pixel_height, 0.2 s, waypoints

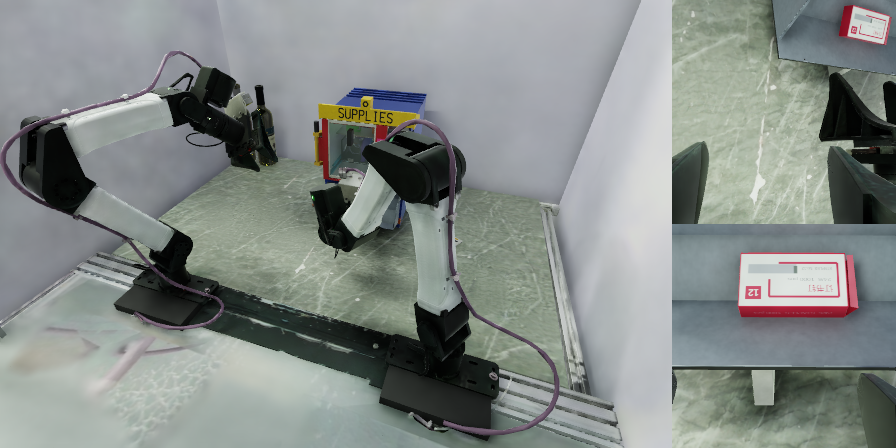R 44 544 798, 32 22 92, 94 1 -33, 86. L -180 388 829, 53 63 57, 83 -52 -20, 56. Camera 627, 0 58 82, 100 0 0

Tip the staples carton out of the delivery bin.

R360212089489501502501 L264160239500500500499
